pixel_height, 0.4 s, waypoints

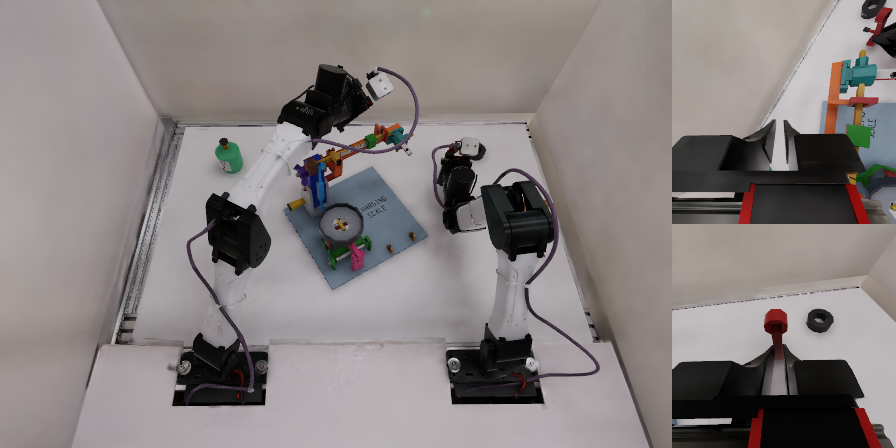R 315 895 721, 14 14 98, 99 3 -14, 12. L 24 682 715, 46 49 74, 54 50 -67, 15. Camera 950, -1 87 50, 100 1 0

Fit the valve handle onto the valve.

R444173158496472554488 L349109267500500500501
